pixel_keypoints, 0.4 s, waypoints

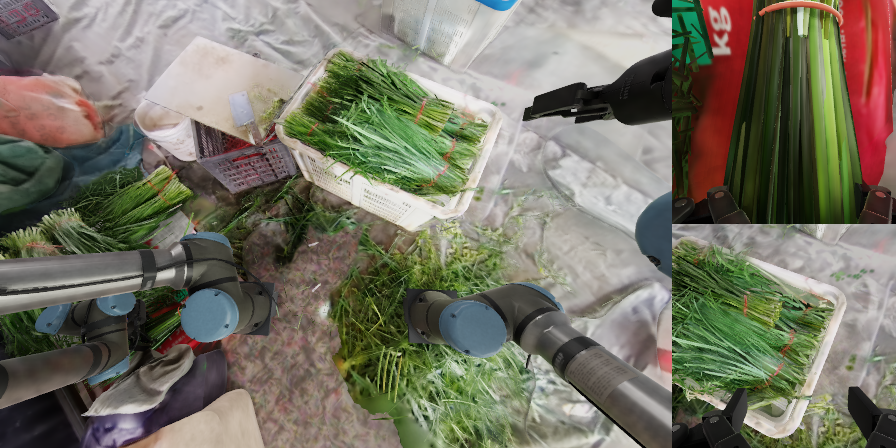R 376 -188 375, 2 -24 97, 100 5 -1, 87. L -678 412 816, 24 54 81, 56 61 -57, 79. Camera 942, -2 -28 -96

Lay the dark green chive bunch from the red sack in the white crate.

R808303500682338500746342500 L289654492322671508321652478
